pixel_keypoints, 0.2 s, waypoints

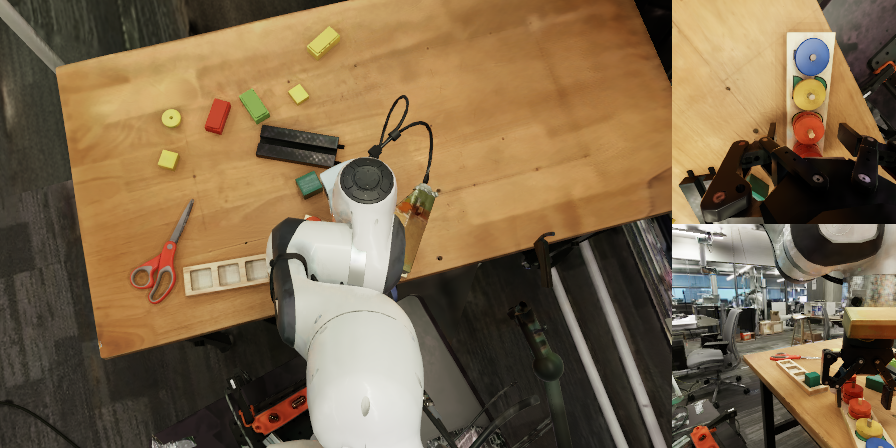R 37 34 1115, 1 26 97, -33 91 -24, 73. Camera 1118, 0 -26 -97

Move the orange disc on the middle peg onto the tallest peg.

R521503496527495496511561497
